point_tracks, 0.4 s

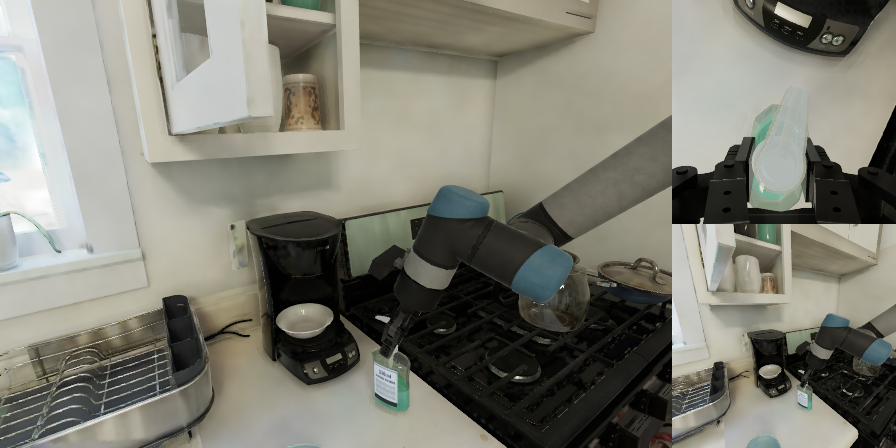R 101 217 595, -28 86 42, 53 -22 81, 26. Camera 485, -4 -97 -24
0: (416.8, 291.8, 0.544)
1: (386.5, 349.8, 0.576)
2: (396.5, 336.7, 0.613)

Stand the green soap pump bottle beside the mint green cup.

0: (416.8, 288.5, 0.543)
1: (389.3, 343.0, 0.585)
2: (393.7, 337.3, 0.602)
